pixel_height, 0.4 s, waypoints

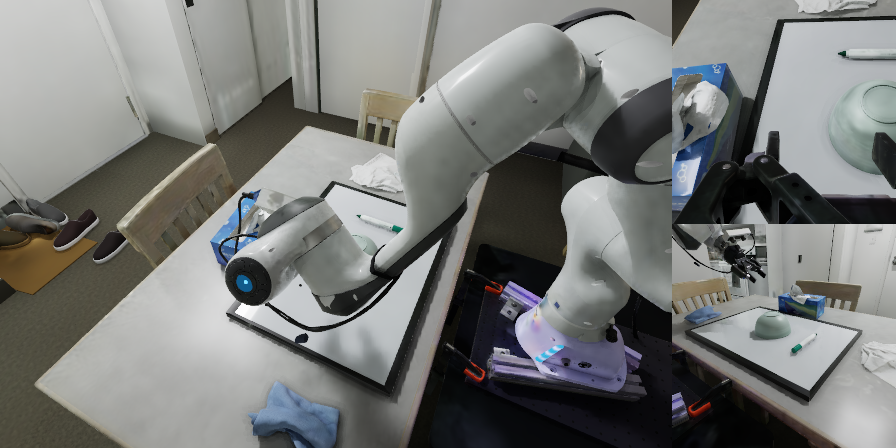R -67 594 552, 14 58 80, 94 17 -29, 71. Camera 799, 0 71 70, 100 0 0

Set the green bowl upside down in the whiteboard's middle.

done
